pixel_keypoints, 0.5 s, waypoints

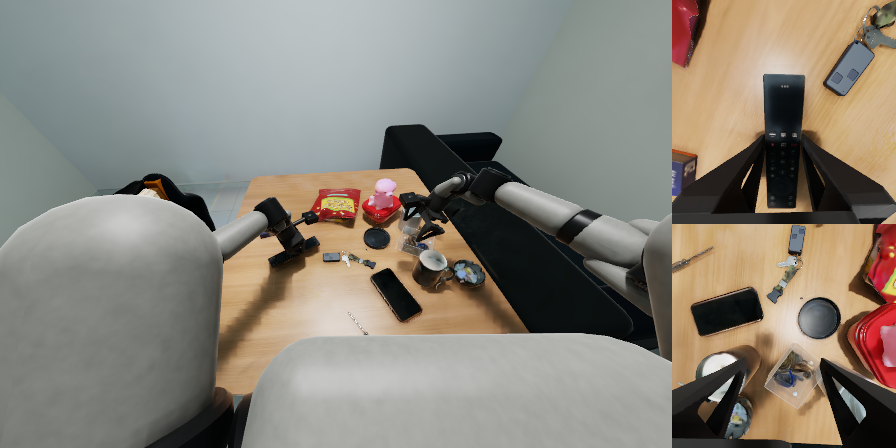R 239 13 659, -40 69 60, -18 -70 69, 88. L -131 82 732, 23 57 79, 57 58 -58, 43. Base. Camera 615, -1 -70 -71

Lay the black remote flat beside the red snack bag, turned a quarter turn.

R603462498584527495569487504 L449511515469550505457527521 B500500500
